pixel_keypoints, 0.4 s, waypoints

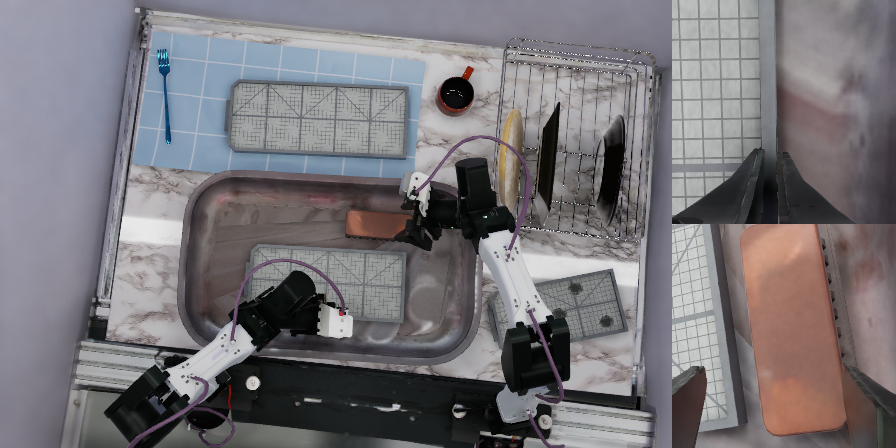R 130 -6 1406, -86 -1 51, 22 -91 35, 61. L -20 192 1460, 72 14 68, -6 99 -13, 7. Camera 1505, 0 -14 -99

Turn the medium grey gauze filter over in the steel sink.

R670518450601521424609482437 L442633465487646469488631468
